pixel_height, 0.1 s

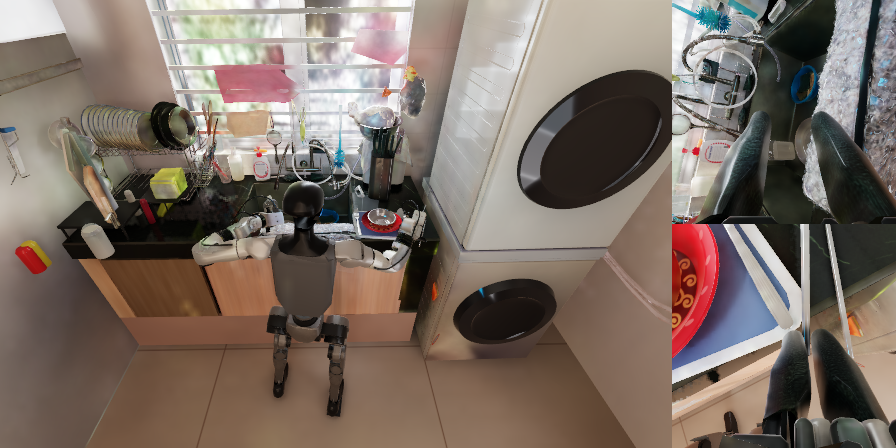R 327 844 1006, 24 73 64, 90 7 -43, 4. L -229 755 1028, 52 35 78, 18 85 -50, 28. Camera 886, 0 61 79, 100 0 0

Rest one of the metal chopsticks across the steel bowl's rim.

R412235050498501497496 L281216130500500500501
